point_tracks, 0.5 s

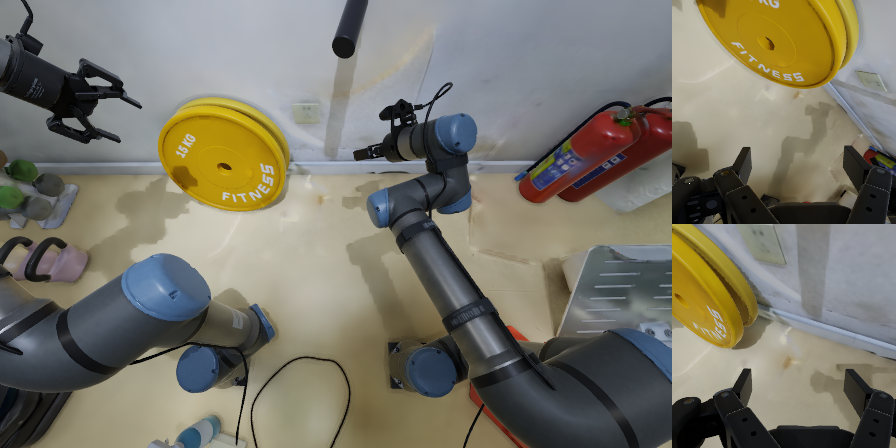R 90 -205 774, -47 -12 88, 86 -30 42, 80. L -434 -212 563, 44 17 88, 64 -75 -17, 81. Camera 1026, -1 -40 -92
0: (394.5, 147.3, 0.669)
1: (352.6, 156.3, 0.753)
2: (380.8, 149.6, 0.795)
10: (50.3, 87.5, 0.457)
11: (141.5, 103.0, 0.554)
12: (117.1, 142.3, 0.571)

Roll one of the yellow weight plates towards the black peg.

0: (352.6, 143.5, 0.770)
1: (314.3, 153.5, 0.827)
2: (333.5, 143.3, 0.881)
10: (69.4, 106.5, 0.600)
11: (138.8, 112.0, 0.690)
12: (129.4, 147.7, 0.689)
